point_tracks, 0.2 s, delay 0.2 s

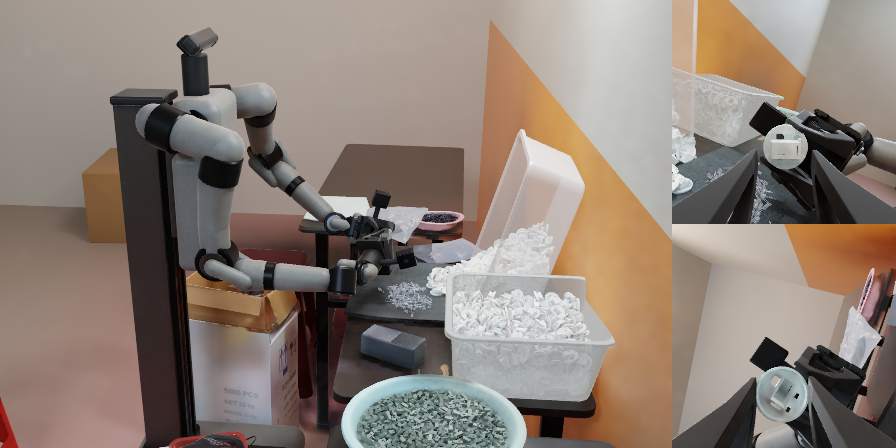R 125 32 1947, 40 -56 72, 28 83 48, 31. L 120 21 1985, 22 2 -97, -95 -23 -22, 34. Camera 830, 0 -94 -34
0: (368.5, 265.8, 1.860)
1: (383.8, 228.3, 1.934)
2: (389.1, 245.2, 1.959)
10: (370.7, 231.0, 2.102)
11: (373.3, 229.7, 1.979)
12: (393.3, 234.6, 1.991)

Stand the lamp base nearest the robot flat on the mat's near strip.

0: (368.5, 265.8, 1.860)
1: (384.1, 229.1, 1.935)
2: (388.8, 244.4, 1.958)
10: (371.5, 231.0, 2.094)
11: (374.2, 229.8, 1.971)
12: (394.2, 234.7, 1.983)
